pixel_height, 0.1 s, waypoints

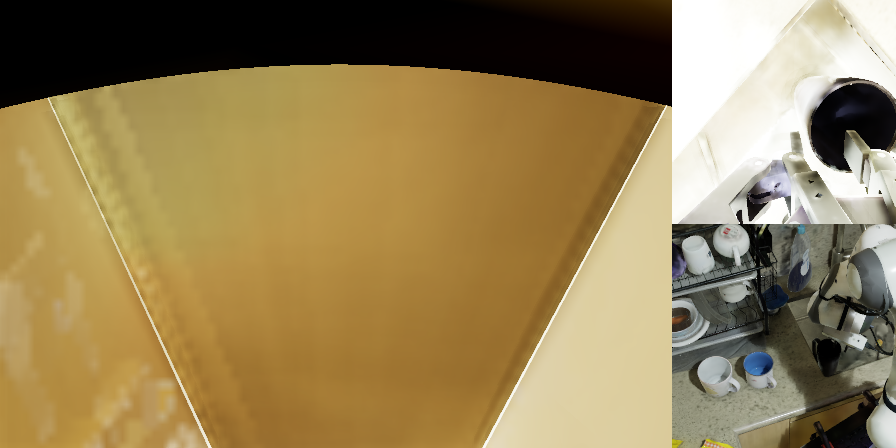R -9 1314 974, -7 100 -6, -79 -9 -61, 37. Camera 1510, 0 64 77, 100 0 0

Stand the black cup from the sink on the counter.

R334329165502499498508
